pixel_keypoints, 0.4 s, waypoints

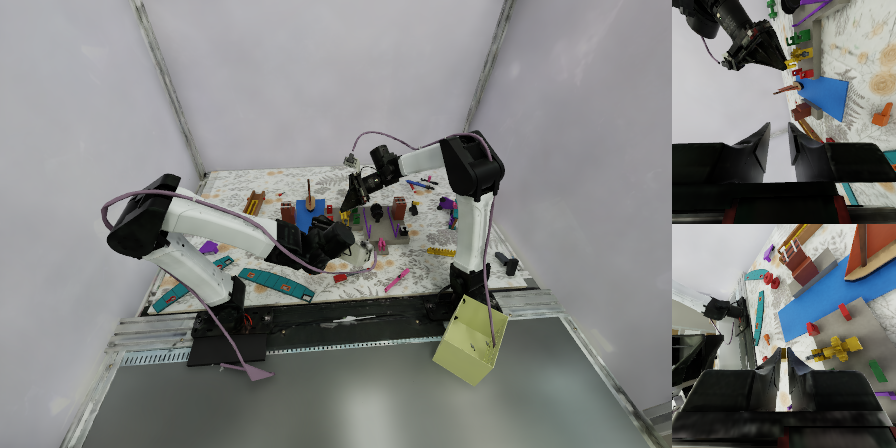R 23 -53 909, -91 37 17, 18 -2 98, 9. L -34 0 768, 25 -37 89, -18 89 42, 30. Camera 707, 0 -73 -69

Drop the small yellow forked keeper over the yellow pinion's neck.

R544452511508469514508467502 L473529500486514502489486498
